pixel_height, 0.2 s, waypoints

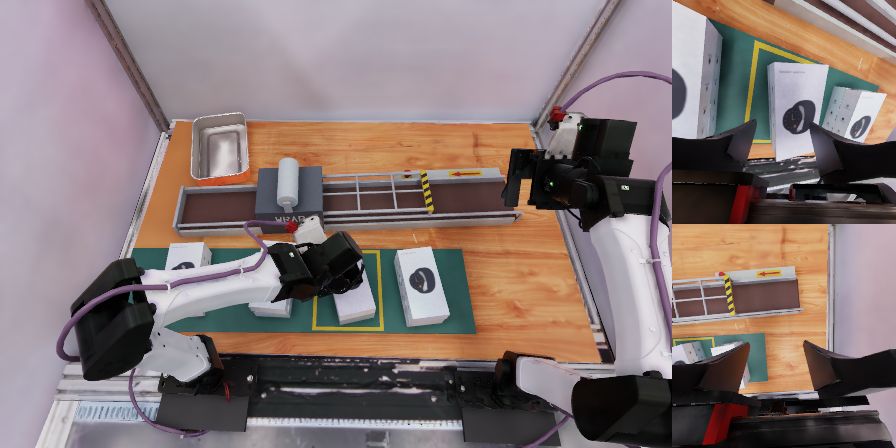R 359 598 416, 2 70 71, 100 0 -3, 86. L -15 774 311, 17 84 52, 92 -32 21, 86. Camera 855, -2 86 51, 100 2 0

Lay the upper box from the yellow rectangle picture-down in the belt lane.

R530193257500500500500 L339275095503500496500
